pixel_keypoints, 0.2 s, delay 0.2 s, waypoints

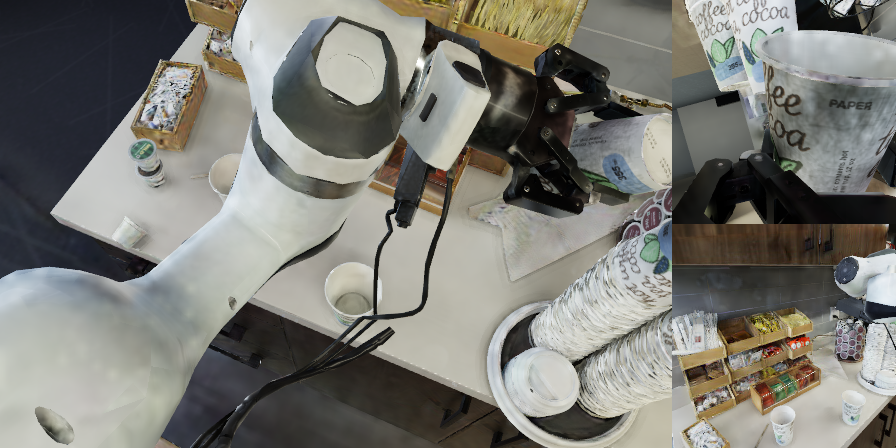R 255 -57 461, 93 31 19, 28 -94 17, 71. Camera 848, 0 -47 -88

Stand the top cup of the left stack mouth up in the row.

R662316520738469570768346556
